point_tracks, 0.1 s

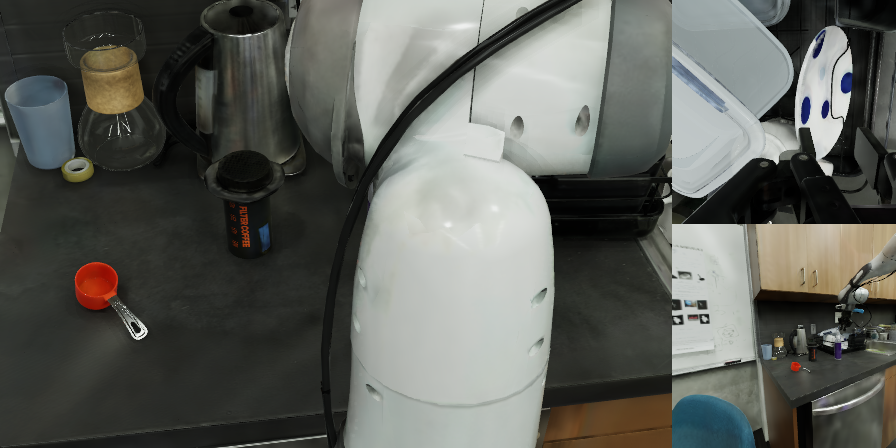R 198 -152 1126, 2 54 84, -1 84 -54, 34. Camera 831, 0 -76 -65
0: (507.8, 33.5, 1.025)
1: (492.3, 86.2, 1.141)
2: (495.9, 119.1, 1.111)

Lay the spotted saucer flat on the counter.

0: (508.4, 29.6, 1.027)
1: (490.6, 83.5, 1.142)
2: (495.4, 116.2, 1.112)
